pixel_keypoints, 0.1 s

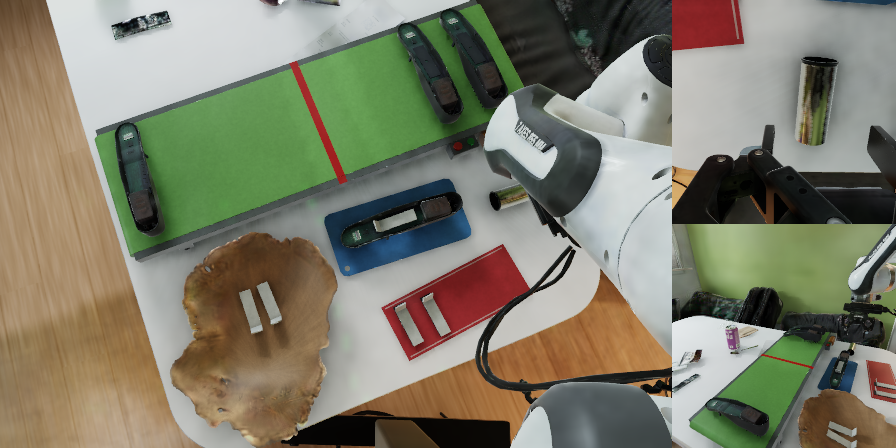R 316 -66 811, -1 25 97, -36 -91 23, 71. Camera 854, 1 -24 -97

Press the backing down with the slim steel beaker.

R726402538705482533682403533
